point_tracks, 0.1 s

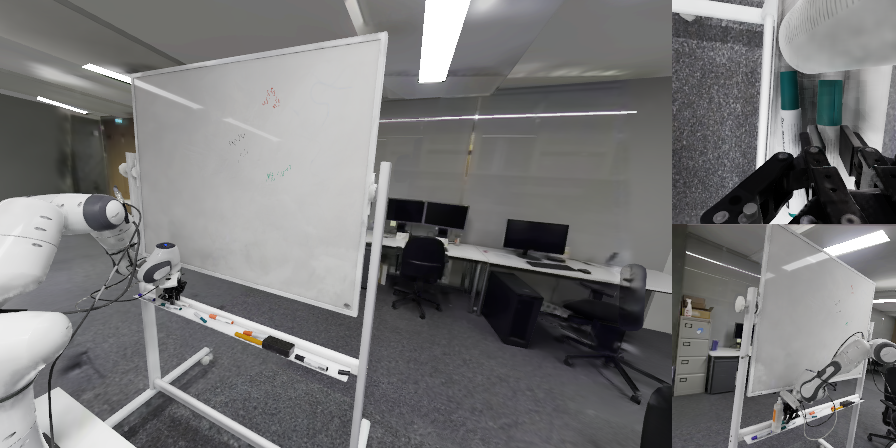R -819 391 1091, -21 87 44, 29 -37 88, 19. Camera 669, 8 -98 -19
0: (172.0, 283.2, 1.038)
1: (171.4, 303.6, 1.074)
2: (178.7, 298.3, 1.108)

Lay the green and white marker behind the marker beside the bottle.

0: (171.9, 282.9, 1.038)
1: (173.2, 302.1, 1.082)
2: (177.0, 299.3, 1.100)
